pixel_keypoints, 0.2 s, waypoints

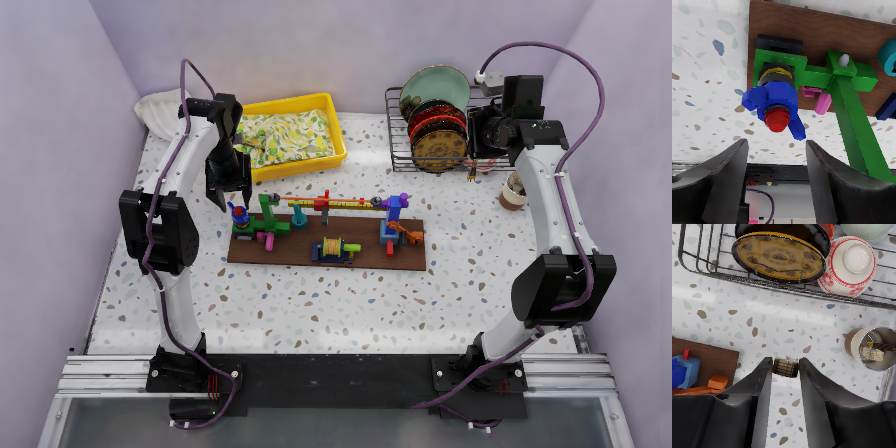R 302 -169 914, -9 -26 96, 98 -19 5, 21. L -233 -46 969, 0 50 86, 99 -12 6, 47. Camera 966, 1 -49 -87

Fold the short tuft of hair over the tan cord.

R663393499632387499642384498 L387423500412468500386473500
